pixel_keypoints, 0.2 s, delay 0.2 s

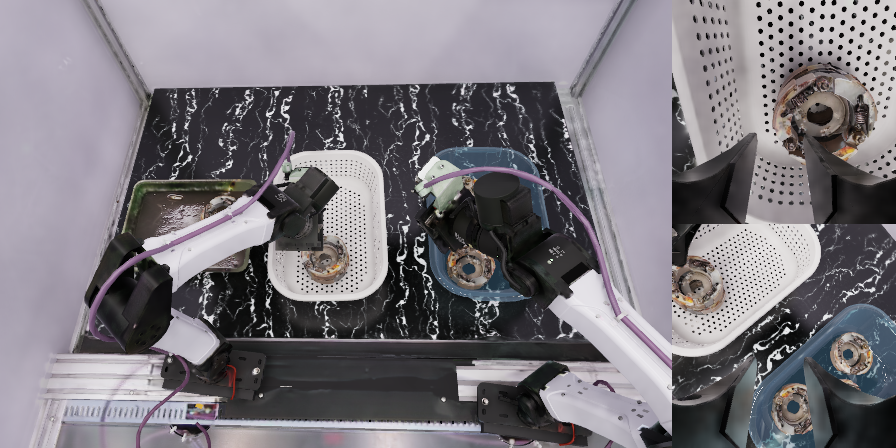R 160 -16 806, -53 -35 77, 65 -76 10, 41. L -67 41 973, 5 6 100, 100 -1 -5, 41. Camera 973, -4 -48 -88

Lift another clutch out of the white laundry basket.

R649525500584504500604468500 L461539527485538523454539525
